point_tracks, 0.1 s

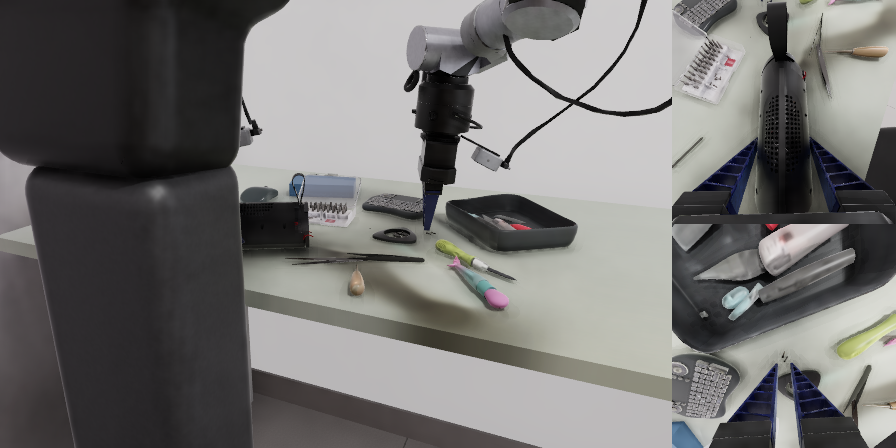R 159 -1 883, 0 95 32, -9 32 -94, 20. L -151 10 820, 61 73 31, 9 33 -94, 73. Camera 300, 0 -95 -32
0: (432.2, 154.4, 0.844)
1: (427.0, 219.6, 0.901)
2: (428.7, 227.0, 0.864)
10: (189.4, 173.1, 0.783)
11: (239.0, 240.4, 0.776)
12: (244.0, 220.7, 0.864)

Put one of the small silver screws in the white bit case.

0: (431.6, 157.5, 0.845)
1: (426.5, 222.6, 0.902)
2: (428.3, 229.8, 0.866)
10: (189.4, 173.0, 0.783)
11: (240.1, 235.7, 0.795)
12: (242.9, 224.6, 0.845)
